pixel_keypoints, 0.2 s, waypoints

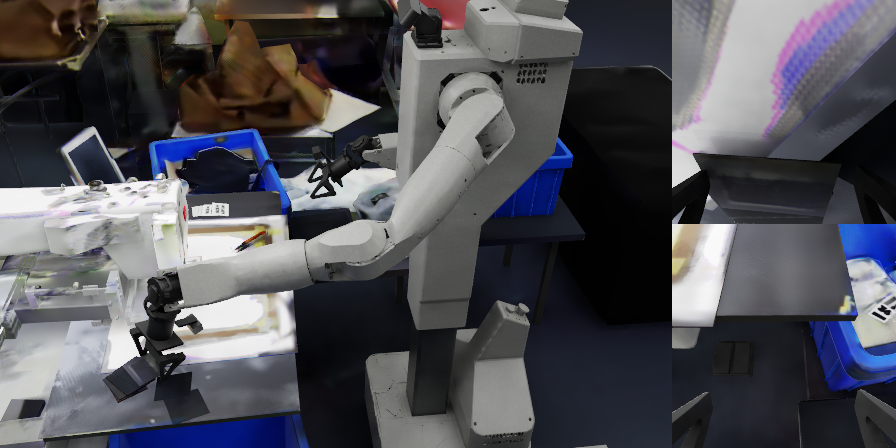R -74 -115 2145, -79 55 27, -11 -56 82, 89. L -418 320 1556, -25 85 45, 65 50 -57, 89. Base. Head -8 55. Camera 1540, 0 -83 -56

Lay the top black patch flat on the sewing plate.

R507414500478460500475433500 L324641503329727498307687501 B500500500 E500501
